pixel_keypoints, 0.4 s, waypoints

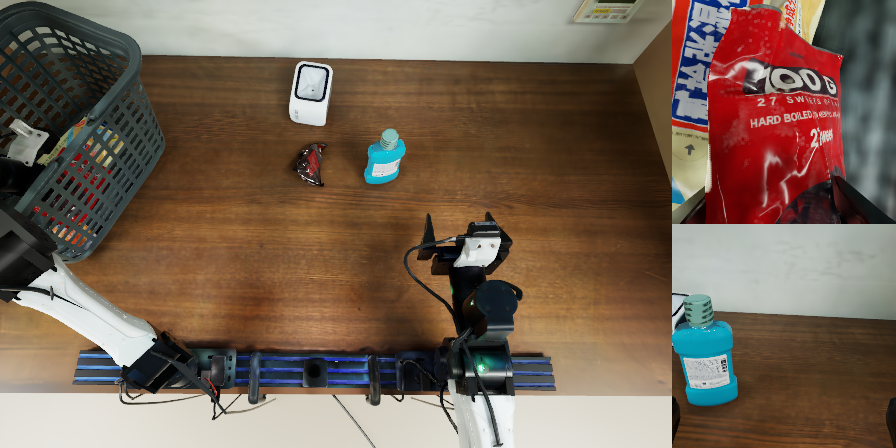R 212 -7 716, 0 -90 45, 100 -1 -2, 96. L -557 -80 830, 18 4 98, 96 23 -19, 51. Camera 843, 1 -37 -93

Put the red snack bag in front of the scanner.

R631593500588494500655493500 L136393362199413393189407379
